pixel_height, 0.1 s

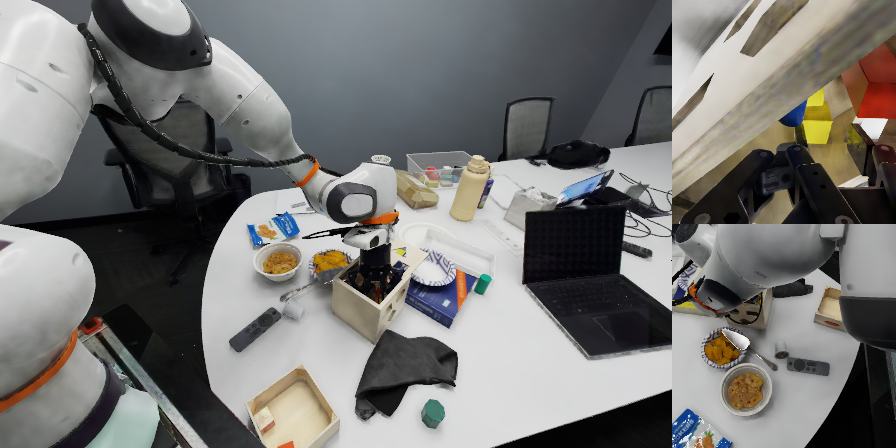R 108 569 442, 3 94 -35, 100 -1 7, 37. Camera 644, 1 59 81, 100 -2 0

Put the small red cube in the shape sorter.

R371280137500501501499
